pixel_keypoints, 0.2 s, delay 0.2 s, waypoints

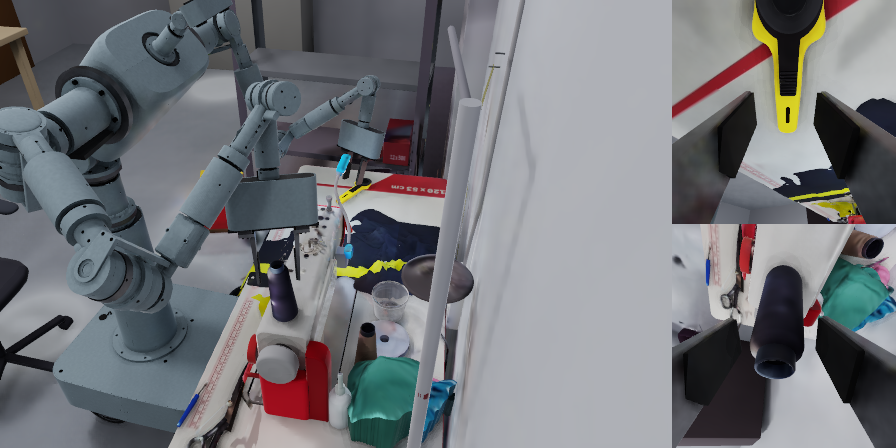R -104 88 927, 6 96 29, 99 -9 10, 62. L 55 -152 1697, -18 90 40, 76 39 -52, 47. Camera 955, 0 -80 -60

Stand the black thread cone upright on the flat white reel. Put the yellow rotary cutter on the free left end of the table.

R437477500431575503454571498 L524379501524435503510427499
